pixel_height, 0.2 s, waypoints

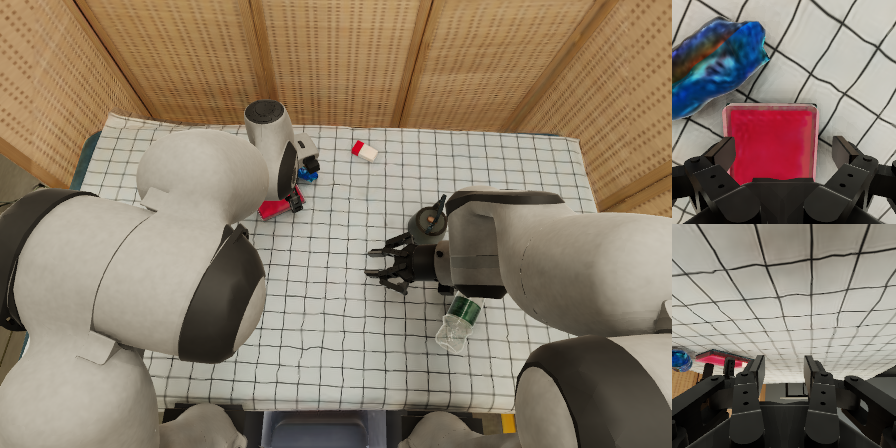R 97 787 226, -79 59 16, -20 -1 -98, 36. L -113 853 426, 2 100 -1, 48 -2 -88, 85. Camera 874, 1 93 38, 100 -1 0

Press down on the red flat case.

R374264087500500500501 L287194030498500500500
